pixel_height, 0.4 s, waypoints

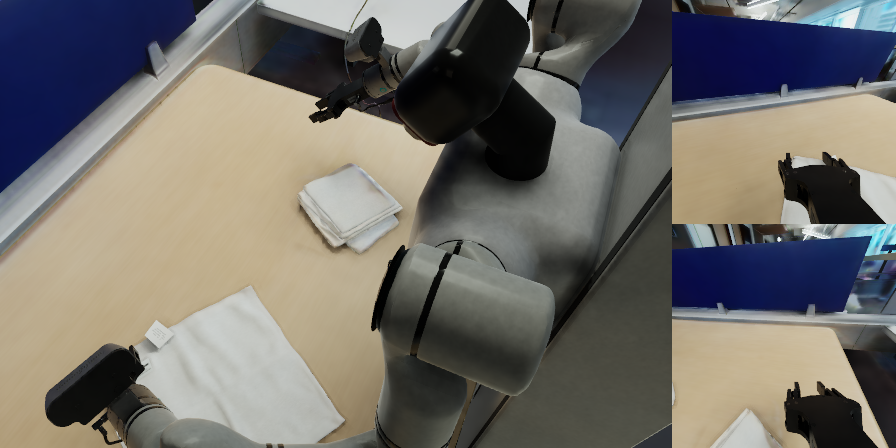R -33 742 854, -73 65 20, 28 2 96, 38. L -337 743 294, -61 57 55, 67 -1 74, 64. Camera 878, 0 80 60, 100 0 0

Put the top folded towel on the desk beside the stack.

R338130117478534465499
